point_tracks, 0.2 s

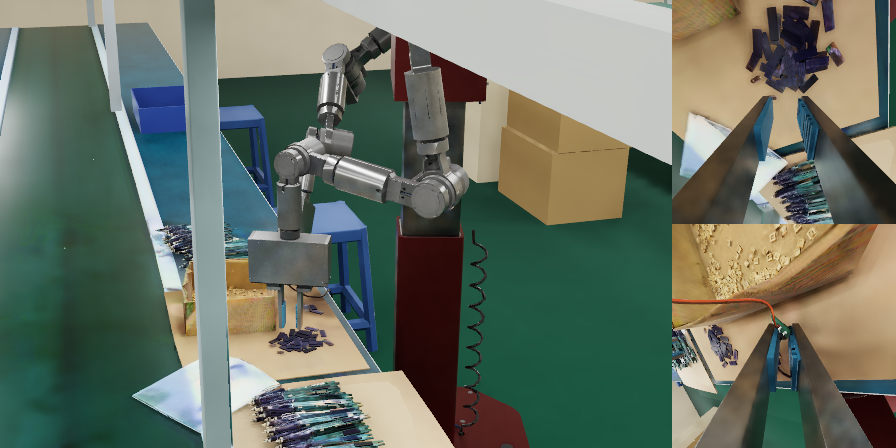R -101 111 2010, -16 98 -12, 13 14 98, 8. L -83 177 1770, -1 94 35, 99 6 -13, 22. Base. Camera 845, 0 -94 -34
0: (297.1, 220.9, 2.025)
1: (286.5, 276.6, 1.996)
2: (288.9, 277.8, 2.023)
10: (290.1, 259.8, 1.728)
11: (302.1, 320.9, 1.767)
12: (279.6, 319.3, 1.773)
base: (0.000, 0.000, 0.000)

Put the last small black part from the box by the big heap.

0: (294.4, 223.8, 2.018)
1: (286.9, 280.0, 1.989)
2: (288.1, 281.1, 2.015)
10: (290.2, 259.8, 1.728)
11: (302.0, 320.9, 1.767)
12: (279.8, 319.3, 1.773)
